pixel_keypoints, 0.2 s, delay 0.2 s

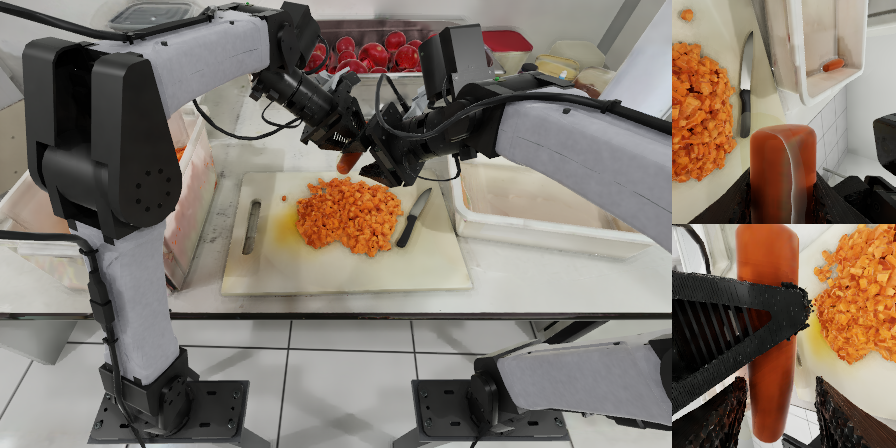R 33 -102 522, -65 7 76, 59 67 44, 45. L 45 -134 559, 76 44 47, 61 -28 -74, 28. Camera 562, 1 -61 -79

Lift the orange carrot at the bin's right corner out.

R631356431547368459572423452 L437297447498369505488376464
